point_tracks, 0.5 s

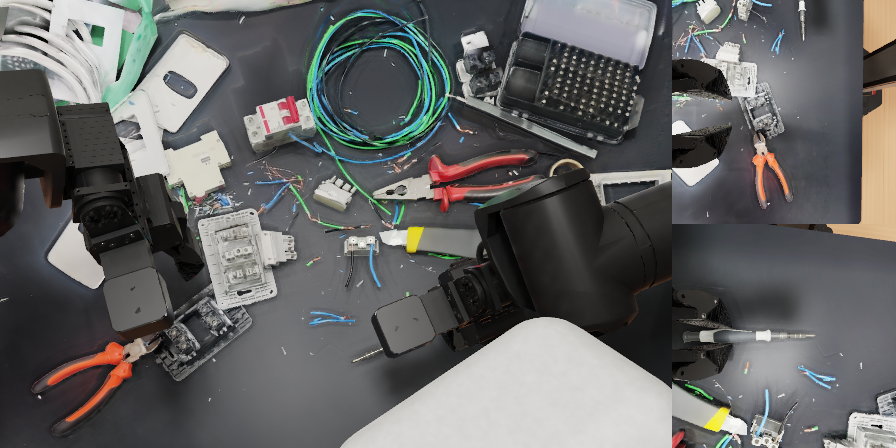R 124 113 1061, -17 27 95, -38 -90 19, 17. L -175 57 954, 8 44 90, -95 30 -6, 29. Camera 1077, 0 -20 -98
0: (475.8, 302.5, 0.947)
1: (450.0, 336.4, 1.058)
2: (437.2, 307.3, 1.065)
10: (136.4, 228.7, 0.846)
11: (145.0, 285.6, 0.952)
12: (190.1, 271.5, 0.955)

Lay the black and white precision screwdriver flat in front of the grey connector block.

0: (474.7, 303.4, 0.949)
1: (446.0, 330.6, 1.061)
2: (439.0, 314.6, 1.065)
10: (136.4, 228.8, 0.846)
11: (144.7, 285.7, 0.952)
12: (190.2, 271.5, 0.955)
